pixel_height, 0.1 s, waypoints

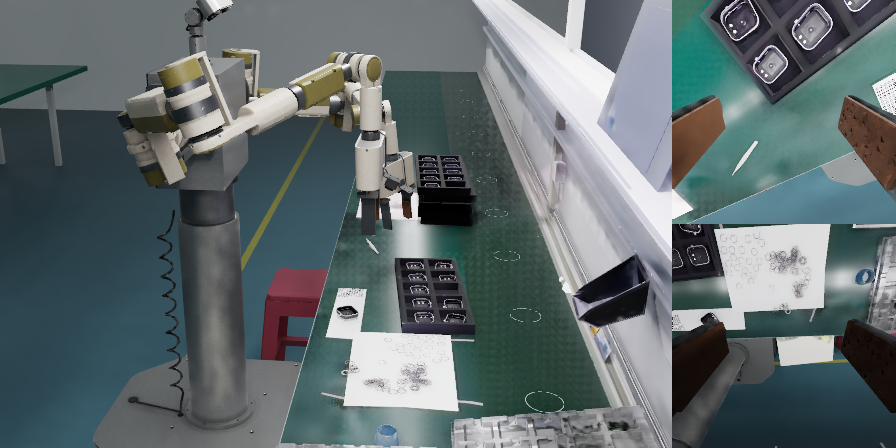R 69 527 1461, 2 100 -2, -13 -2 -99, 84. L 166 713 1992, 12 99 0, -63 8 -77, 84. Camera 869, 0 34 94, 100 0 0

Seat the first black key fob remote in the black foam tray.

R371221342 L366275070484542496500
